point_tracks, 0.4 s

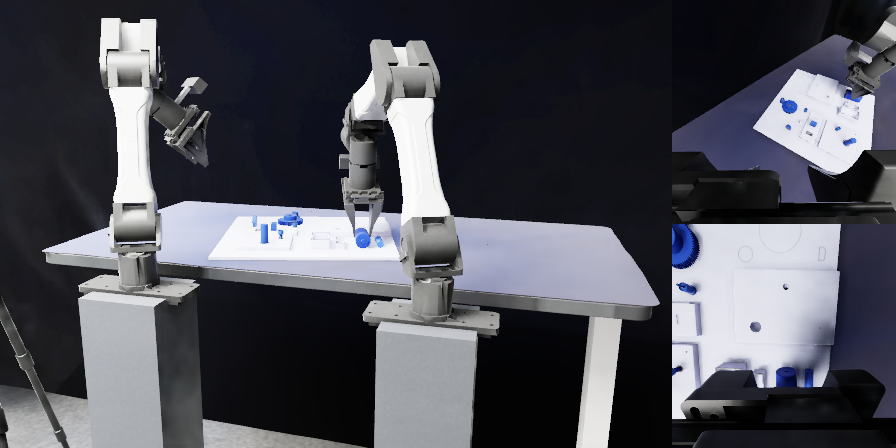R 55 15 1307, -2 89 45, 100 0 4, 28. L -317 -145 1404, 67 55 50, 49 18 -85, 73. Camera 343, 0 -98 -22
0: (364.2, 179.4, 1.252)
1: (350.5, 231.2, 1.306)
2: (372.9, 231.3, 1.307)
10: (155.2, 127.9, 1.344)
11: (204.0, 162.8, 1.364)
12: (192.0, 159.1, 1.443)

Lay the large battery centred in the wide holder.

0: (350.2, 154.5, 1.246)
1: (343.8, 208.5, 1.295)
2: (353.3, 208.7, 1.296)
10: (155.2, 127.9, 1.344)
11: (204.0, 162.8, 1.363)
12: (191.9, 159.0, 1.444)
